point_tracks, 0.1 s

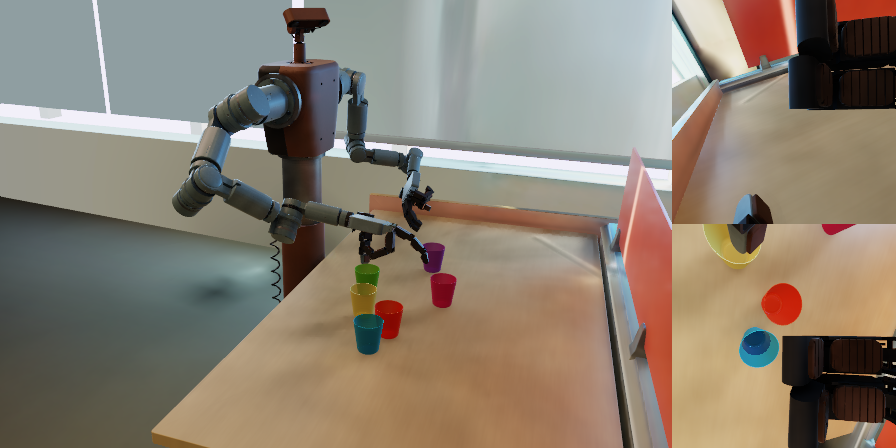R 124 102 1578, -10 97 24, -78 -22 58, 144, tips -78 -43 124, -125 -203 92, -100 -217 86, -14 -82 62, 6 -92 53. L 360 -49 2340, 89 45 13, -9 44 -89, 146, tips -81 47 121, -118 210 87, -92 222 82, -12 83 61, 8 92 53. Base. Head -31 54. Camera 842, 0 -94 -34
0: (388.5, 218.4, 1.550)
1: (409.9, 270.8, 1.531)
2: (358.1, 254.8, 1.626)
3: (-0.078, -0.043, 0.124)
4: (-0.125, -0.203, 0.092)
5: (-0.100, -0.217, 0.086)
6: (-0.014, -0.082, 0.062)
7: (0.006, -0.092, 0.053)
10: (401.4, 197.5, 2.323)
11: (429.3, 220.6, 2.265)
12: (427.0, 202.7, 2.414)
13: (-0.081, 0.047, 0.121)
14: (-0.118, 0.210, 0.087)
15: (-0.092, 0.222, 0.082)
16: (-0.012, 0.083, 0.061)
17: (0.008, 0.092, 0.053)
base: (0.000, 0.000, 0.000)
head: (-0.544, 0.949)

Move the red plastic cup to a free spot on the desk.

0: (389.2, 220.3, 1.553)
1: (412.4, 271.9, 1.534)
2: (359.6, 257.4, 1.628)
3: (-0.079, -0.043, 0.124)
4: (-0.126, -0.204, 0.091)
5: (-0.101, -0.217, 0.086)
10: (401.3, 197.5, 2.323)
11: (429.2, 220.6, 2.265)
12: (427.0, 202.7, 2.414)
head: (-0.543, 0.947)
